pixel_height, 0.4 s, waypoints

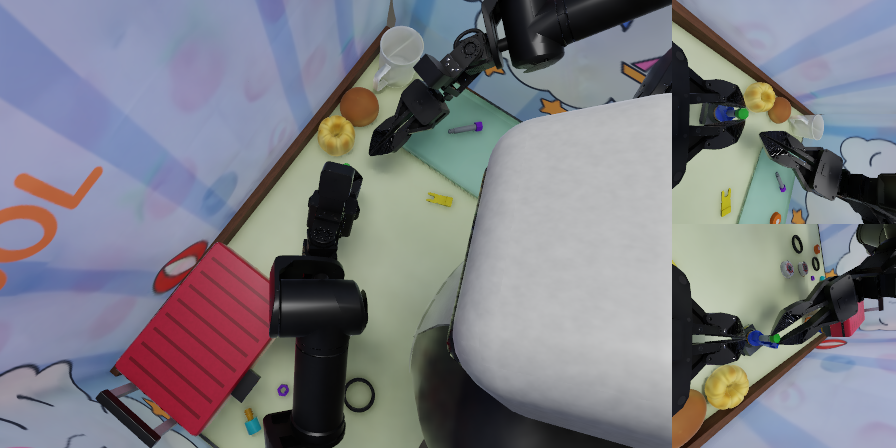R 79 751 311, -65 61 -44, -56 0 83, 0. L 19 739 265, 19 59 78, 97 1 -24, 18. Camera 871, 0 98 21, 100 0 0

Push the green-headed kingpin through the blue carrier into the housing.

R374152120500500500500 L345173124499500500486
